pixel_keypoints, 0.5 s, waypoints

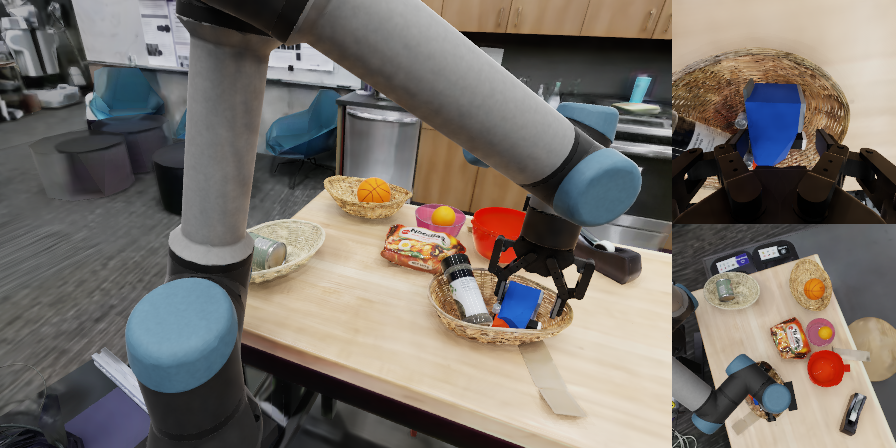R 305 124 618, -11 93 34, 86 26 -44, 70. Camera 467, 2 -88 -48

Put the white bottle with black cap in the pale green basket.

R719479469665575472727603470
